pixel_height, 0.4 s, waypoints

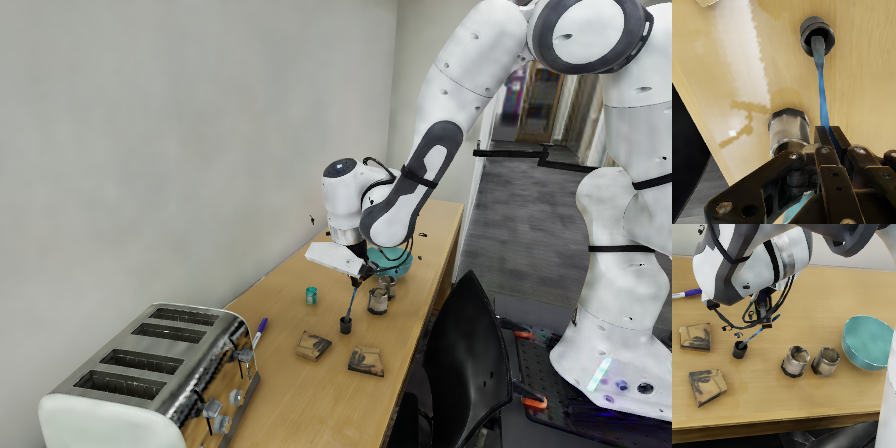R 64 472 794, 15 94 31, -84 -4 55, 7. Camera 607, 1 37 93, 100 -2 0

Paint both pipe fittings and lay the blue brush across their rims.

R354275153497500491493
